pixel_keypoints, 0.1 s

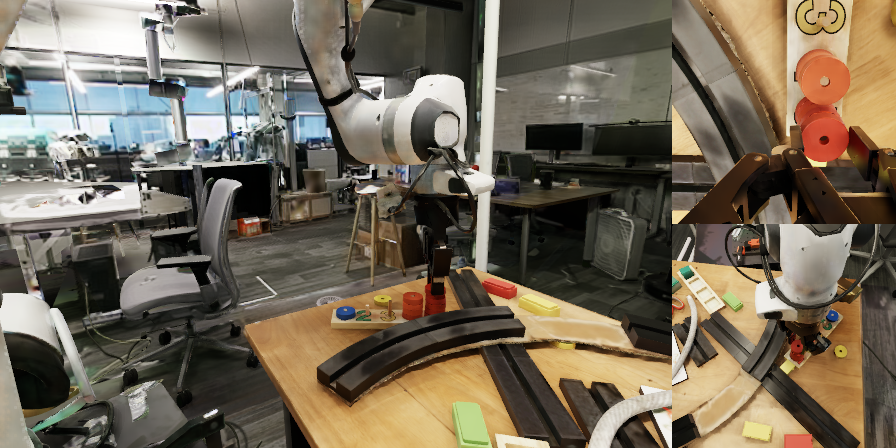R 177 108 655, 3 97 23, 8 -23 97, 35. Camera 338, -3 -97 -23

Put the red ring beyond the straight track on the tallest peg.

R600493504601598512596583496
